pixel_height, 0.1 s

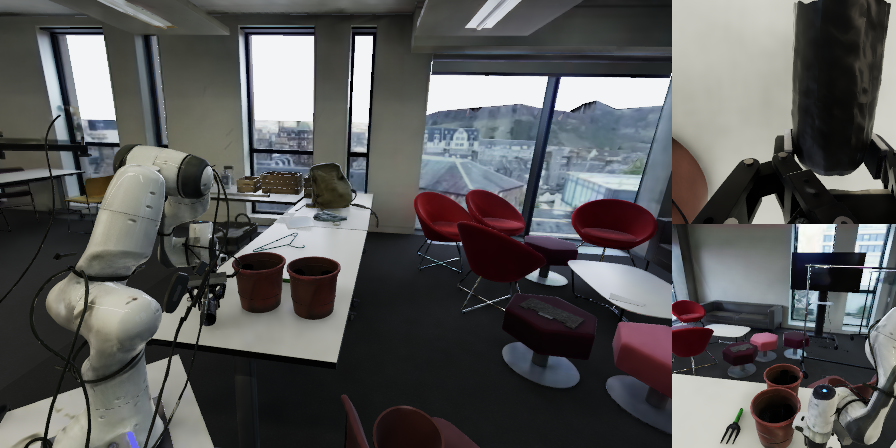R -469 674 1127, 1 100 1, -94 1 -33, 52. Camera 735, 1 28 96, 100 -3 0

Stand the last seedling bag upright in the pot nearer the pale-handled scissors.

R210309054499471501460
